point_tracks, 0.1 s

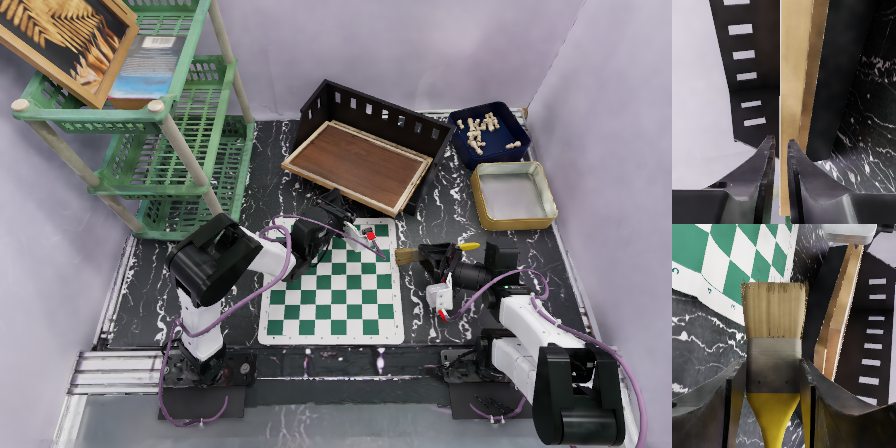R 202 77 951, -87 -14 48, -16 -82 -54, 37. L 3 -71 1017, 54 -59 61, -9 67 73, 9. Camera 948, -2 -50 -86
0: (476.5, 267.5, 0.894)
1: (423.7, 266.8, 0.967)
2: (422.6, 247.6, 0.936)
10: (309.4, 224.0, 0.944)
11: (336.7, 199.8, 1.028)
12: (337.8, 191.2, 1.006)

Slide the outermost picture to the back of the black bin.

0: (476.5, 267.4, 0.894)
1: (423.4, 260.6, 0.957)
2: (423.0, 253.9, 0.946)
10: (309.3, 225.7, 0.949)
11: (336.1, 203.1, 1.035)
12: (337.5, 194.5, 1.015)
